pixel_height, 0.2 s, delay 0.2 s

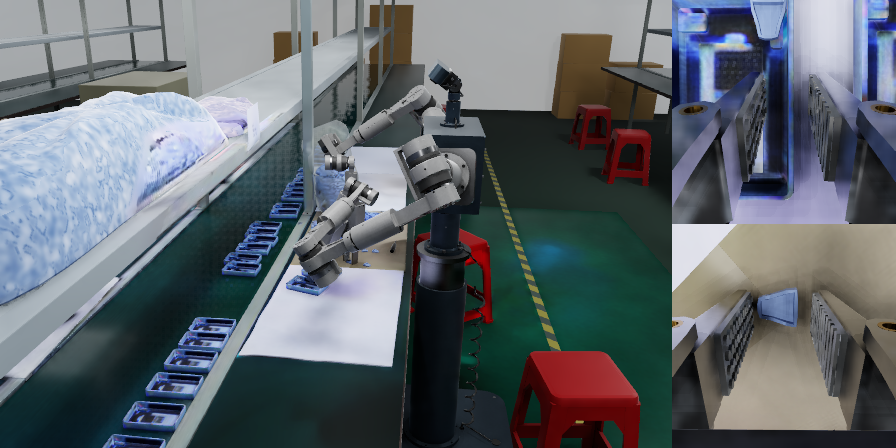R 48 815 1904, 0 100 0, -67 0 74, 30. L -68 799 1734, -33 93 16, 44 0 90, 22. Camera 831, 0 34 94, 100 0 0

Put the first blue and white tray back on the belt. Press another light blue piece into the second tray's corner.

R351258015500500500487 L314277025500500500478
